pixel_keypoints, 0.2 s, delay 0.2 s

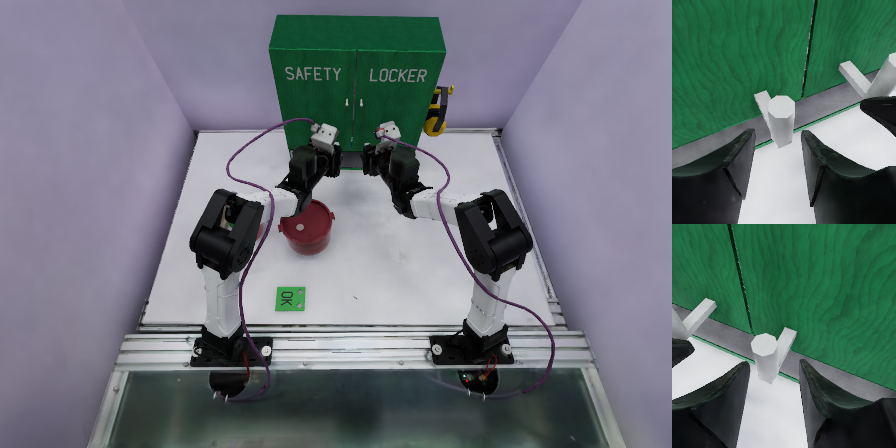R 98 -214 922, -38 -74 55, 92 -35 17, 40. L -4 -211 928, 46 -70 55, 89 39 -23, 39. Camera 850, 0 -49 -87

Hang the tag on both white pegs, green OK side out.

R572456441542416442564405444 L462453410497425422477408423
